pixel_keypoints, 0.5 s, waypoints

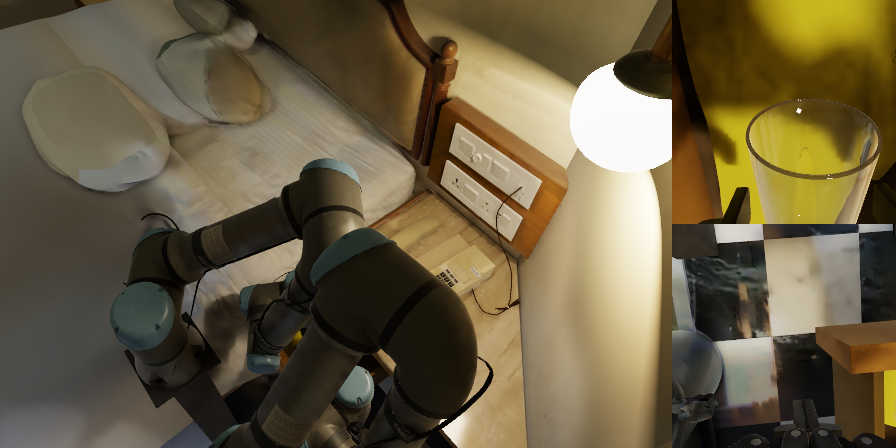R 29 477 1119, -4 57 82, -56 -69 46, 0. L -35 377 1313, 16 76 63, 80 -47 37, 79. Camera 1318, 0 -62 -79

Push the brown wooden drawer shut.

R515777500513799502511792499 L476608387499640395470669394
